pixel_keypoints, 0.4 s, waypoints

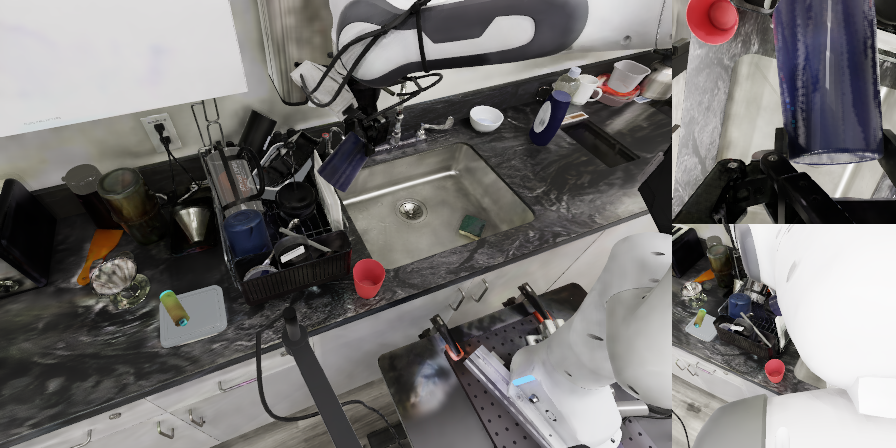R 48 -165 719, 5 58 81, -57 -65 50, 62. Camera 810, 0 -63 -78

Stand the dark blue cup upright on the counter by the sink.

R595297607596380598577373560
